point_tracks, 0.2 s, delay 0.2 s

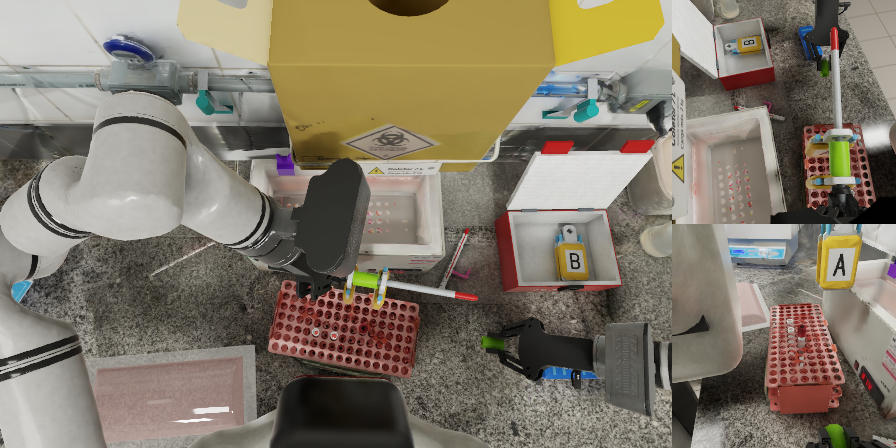R 252 189 663, -74 7 67, 18 -94 29, 17. L -3 66 554, 39 34 85, -21 94 -28, 8. Camera 845, 0 -29 -96
0: (581.7, 354.5, 0.582)
1: (494.9, 355.8, 0.658)
2: (496.5, 331.6, 0.668)
10: (289.8, 246.6, 0.451)
11: (331.5, 284.0, 0.550)
12: (336.0, 263.6, 0.558)

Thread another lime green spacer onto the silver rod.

0: (602.6, 339.0, 0.490)
1: (502.6, 336.3, 0.575)
2: (503.7, 321.6, 0.581)
10: (289.9, 246.3, 0.451)
11: (332.1, 281.0, 0.551)
12: (335.4, 266.3, 0.557)
